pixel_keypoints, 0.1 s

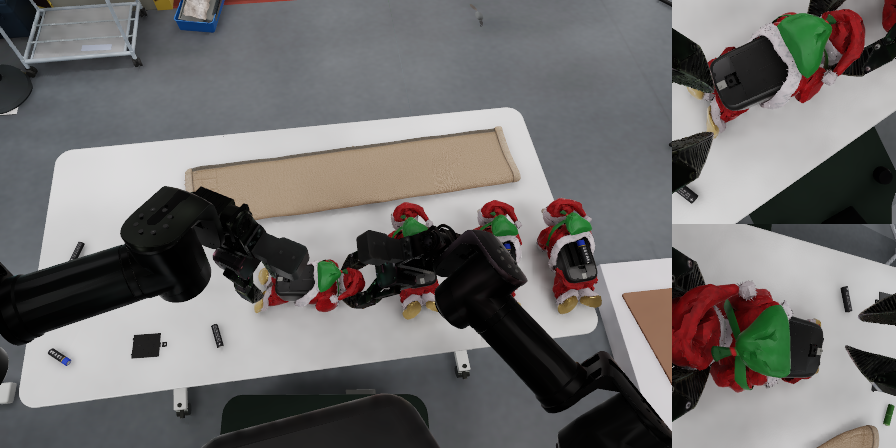R 18 128 889, -65 36 67, -8 -91 41, 47. L -133 114 825, 14 51 85, -45 79 -41, 39. Camera 922, 1 -41 -91

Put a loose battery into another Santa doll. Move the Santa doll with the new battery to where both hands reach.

R551567500509601510508584490 L398562500407622501428582500
